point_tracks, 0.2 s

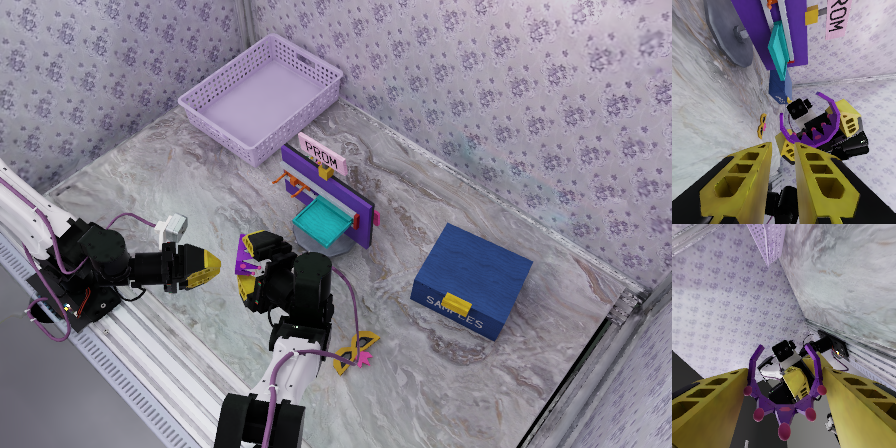R -157 62 1008, -70 -46 55, -19 86 47, 71. L -217 77 1028, 97 -1 24, 20 -47 -86, 20. Camera 1057, -1 -57 -82
0: (291.7, 295.0, 0.943)
1: (249.6, 237.1, 0.987)
2: (243.4, 280.4, 1.030)
10: (143.5, 269.2, 0.999)
11: (214.4, 262.6, 1.011)
12: (213.9, 271.6, 1.045)

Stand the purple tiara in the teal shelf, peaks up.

0: (291.6, 295.0, 0.943)
1: (249.3, 238.7, 0.988)
2: (243.5, 279.0, 1.028)
10: (139.6, 260.8, 1.009)
11: (212.3, 263.7, 1.015)
12: (205.4, 266.7, 1.088)
